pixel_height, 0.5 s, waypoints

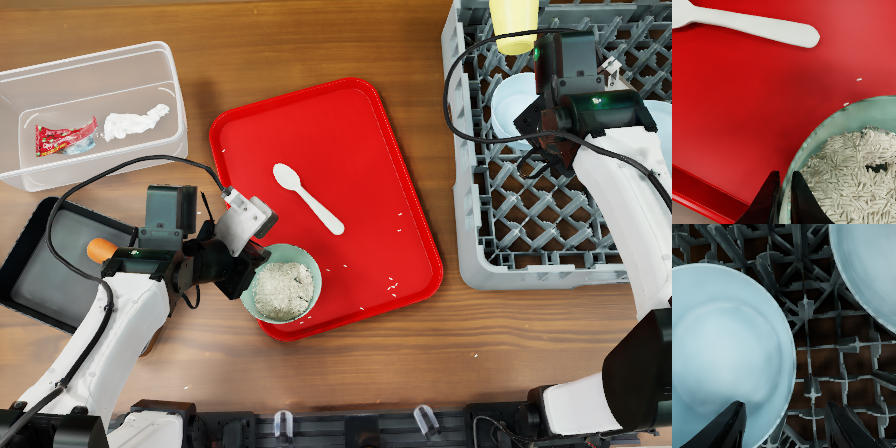R 297 719 357, 29 88 38, 66 10 -74, 40. L -121 812 211, 54 79 28, 69 -23 -68, 7. Camera 891, -1 95 30, 100 1 0

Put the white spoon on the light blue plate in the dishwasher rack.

R491136172497451495501 L168228149517493533493
